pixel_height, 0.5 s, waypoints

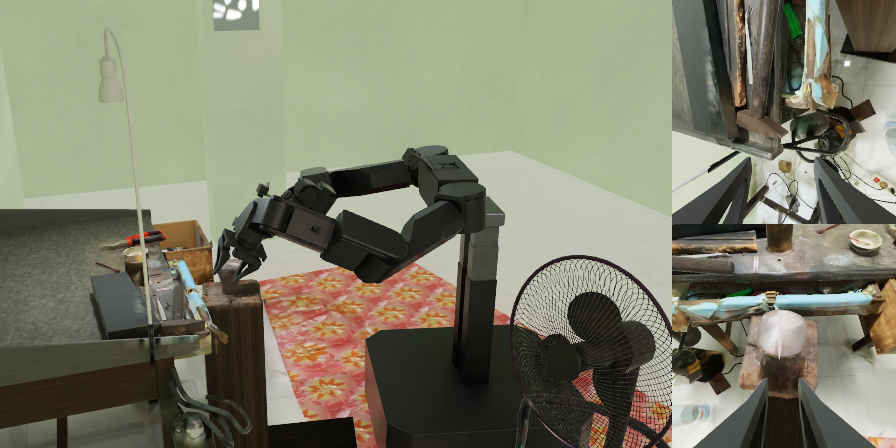R -205 697 1827, -73 64 -23, -31 0 95, 24. L -252 674 1514, -54 84 2, 80 50 32, 49. Base. Camera 798, 0 34 94, 100 0 0

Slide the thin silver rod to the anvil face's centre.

R261234101500500500499 L226273124500500500500 B523507500
